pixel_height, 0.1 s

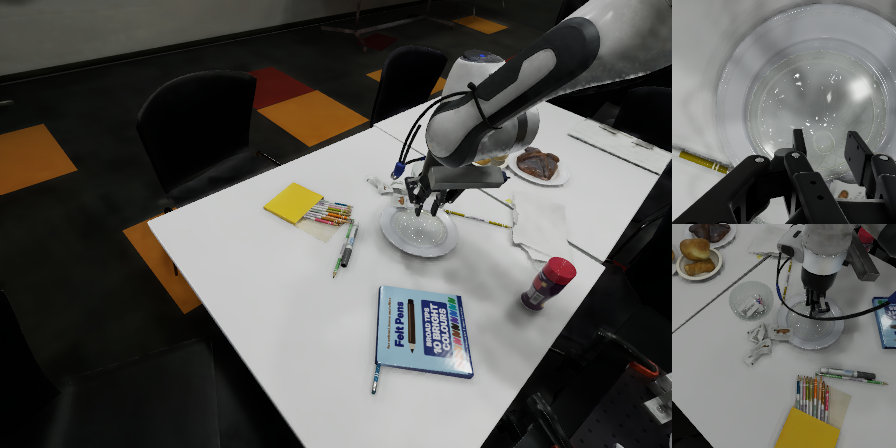R 258 541 596, 1 100 0, -100 1 -8, 35. Camera 603, 6 71 70, 100 -9 0

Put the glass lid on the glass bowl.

R426211061500500500496
